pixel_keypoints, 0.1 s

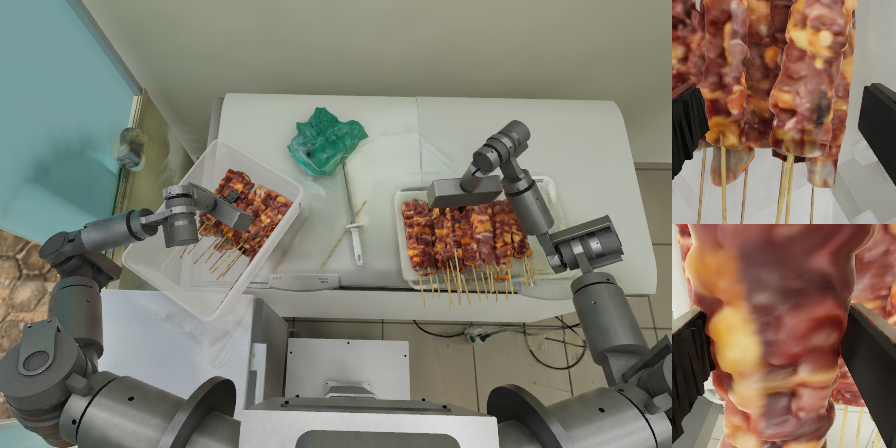R 321 -39 1193, 0 33 94, 100 -8 2, 47. L -269 -26 1190, 22 13 97, 84 47 -26, 63. Camera 1310, 0 -32 -95

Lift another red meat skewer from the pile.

R613447467591476471613473470 L381462464413485471386460468
